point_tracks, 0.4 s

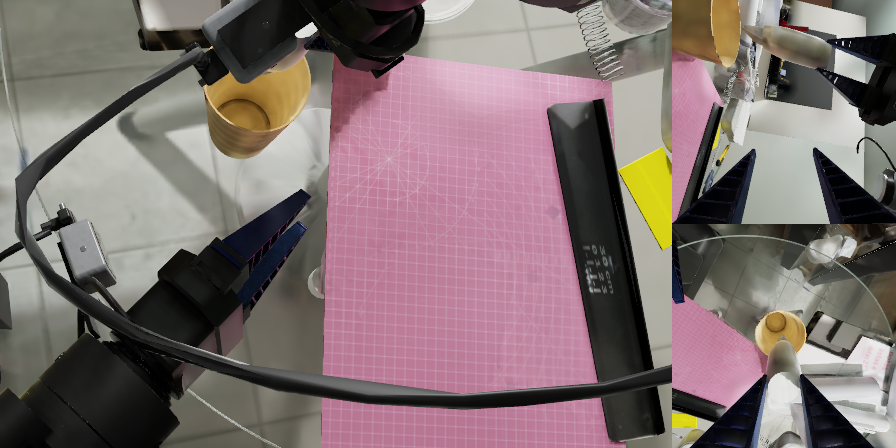R -27 -142 713, -36 17 92, -59 -80 -8, 34. L -30 -5 724, 63 -71 32, 7 -36 -93, 59. Camera 915, 22 -22 -95
0: (362.4, -49.6, 0.603)
1: (319.6, 52.8, 0.715)
2: (274.3, -9.8, 0.711)
10: (180.9, 343.1, 0.686)
11: (295.6, 195.9, 0.687)
12: (292.5, 236.3, 0.761)

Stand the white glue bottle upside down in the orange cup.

0: (337.5, -28.5, 0.633)
1: (287.4, 48.1, 0.744)
2: (270.8, 25.4, 0.742)
10: (181.0, 342.9, 0.686)
11: (295.8, 195.7, 0.687)
12: (292.6, 236.3, 0.761)
